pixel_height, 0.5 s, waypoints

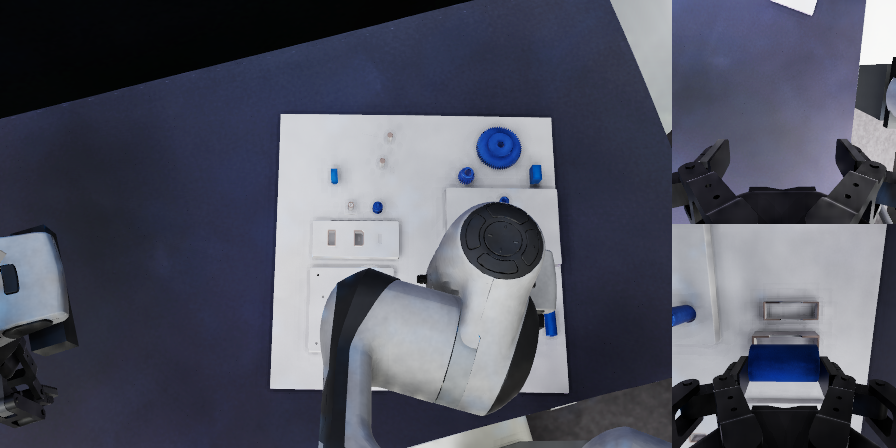R 137 923 161, 0 100 0, -2 0 -100, 55. L -273 686 85, 2 100 -2, 30 -3 -95, 85. Camera 990, 0 96 28, 100 0 0

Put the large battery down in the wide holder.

R447308063500500500460
